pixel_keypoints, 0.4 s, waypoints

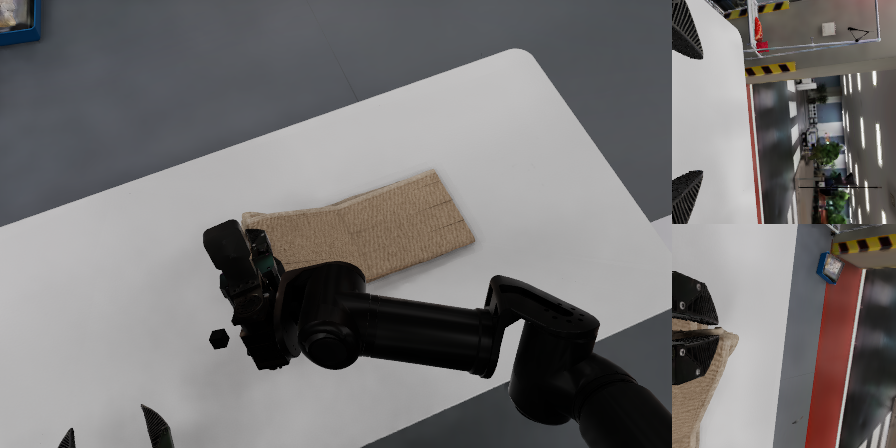R -144 22 1033, -22 -46 86, 92 -39 3, 9. L -324 256 925, -34 -80 50, 94 -28 21, 95. Camera 1064, 0 -44 -90

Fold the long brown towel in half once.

R412602532398546530410538529
